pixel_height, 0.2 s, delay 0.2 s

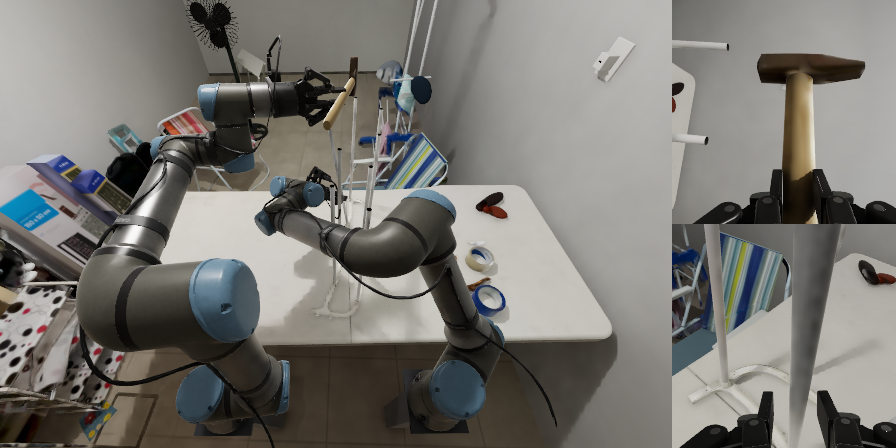R 16 794 787, 71 56 43, 60 -17 -78, 35. L 7 324 673, 95 9 31, 6 -99 11, 24. Camera 970, -1 78 63, 100 1 0

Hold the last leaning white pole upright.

R343196177500499500476 L340096647500500500476
